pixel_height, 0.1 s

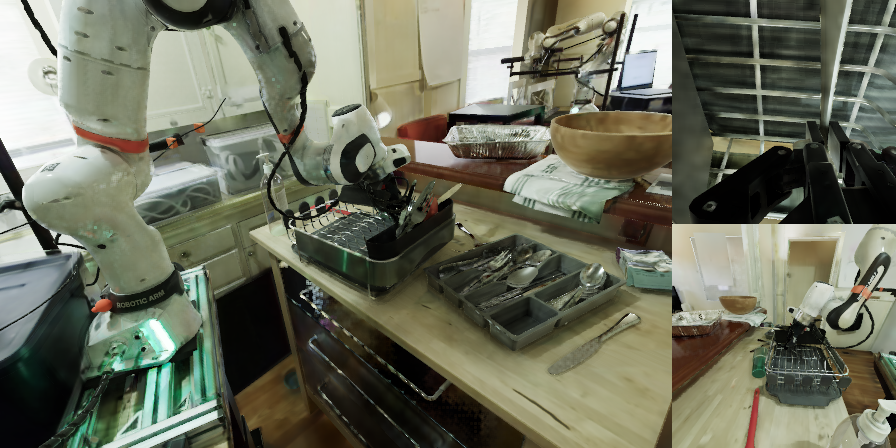R 129 402 826, 33 91 23, -72 9 69, 9. Camera 496, -5 43 90, 99 11 0

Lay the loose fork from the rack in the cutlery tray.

R397205136504497493491
